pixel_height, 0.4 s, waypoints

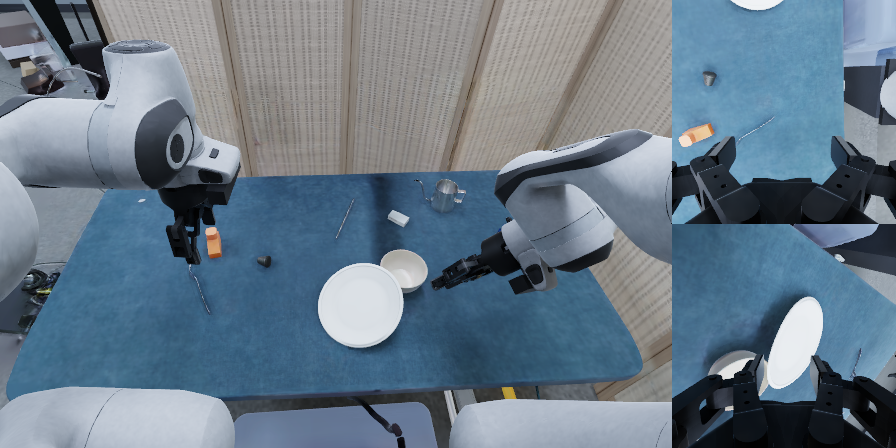R 238 634 439, -62 78 5, -72 -54 -43, 43. L -223 506 432, -1 100 -2, -4 -2 -100, 85. Camera 808, 2 73 69, 100 -2 0

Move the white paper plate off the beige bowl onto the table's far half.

R427297107488541524501
